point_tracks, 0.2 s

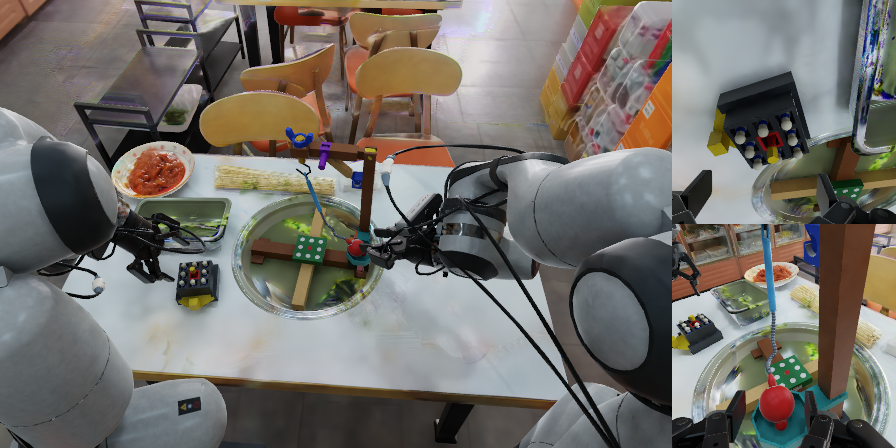R 77 36 962, -72 -6 69, 60 -56 57, 53. L -356 89 1006, 50 53 69, 20 -84 50, 89. Camera 952, 0 -63 -78
0: (417.5, 245.6, 0.879)
1: (361.6, 250.2, 0.941)
2: (380.3, 230.8, 0.983)
10: (137.9, 236.3, 0.924)
11: (189.1, 242.4, 1.033)
12: (171.2, 284.5, 0.979)

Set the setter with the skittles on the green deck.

0: (417.5, 245.4, 0.879)
1: (361.6, 250.2, 0.941)
2: (380.3, 230.7, 0.983)
10: (133.3, 241.0, 0.939)
11: (183.6, 245.1, 1.051)
12: (173.1, 286.0, 0.987)
